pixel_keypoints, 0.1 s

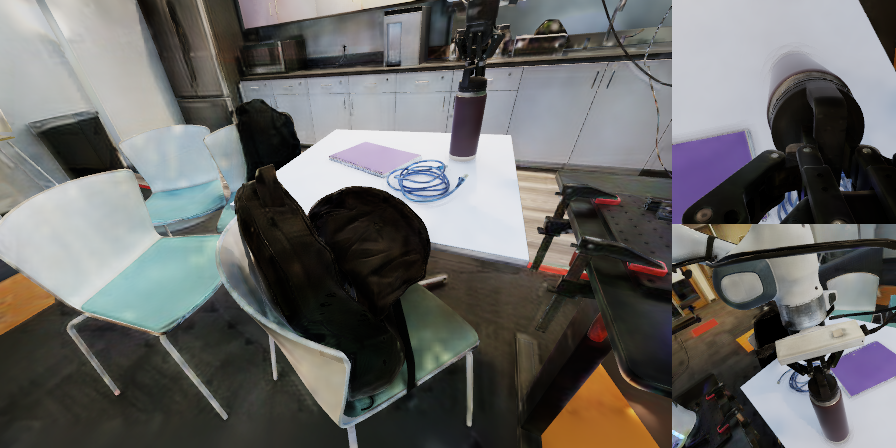R 397 -438 777, 14 82 56, 50 43 -75, 20. Camera 378, -10 -82 -56

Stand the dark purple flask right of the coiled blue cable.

R648195490636273482643273502
